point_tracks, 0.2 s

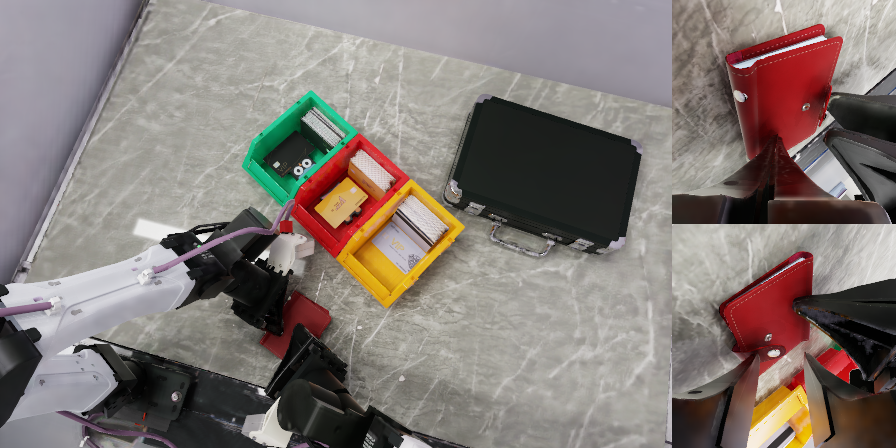R -50 188 697, -51 -23 83, -58 -62 -53, 39. L -93 167 723, 54 48 69, 68 24 -69, 0. Camera 766, 0 -27 -96
0: (343.7, 381.6, 0.597)
1: (315.5, 350.5, 0.712)
2: (292.8, 332.7, 0.681)
10: (228.6, 298.8, 0.640)
11: (283.4, 327.4, 0.716)
12: (276.3, 322.6, 0.730)

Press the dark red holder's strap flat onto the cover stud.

0: (338.2, 378.8, 0.595)
1: (308.4, 347.8, 0.709)
2: (285.5, 330.0, 0.676)
10: (228.6, 297.9, 0.643)
11: (282.3, 325.2, 0.722)
12: (275.0, 320.2, 0.735)
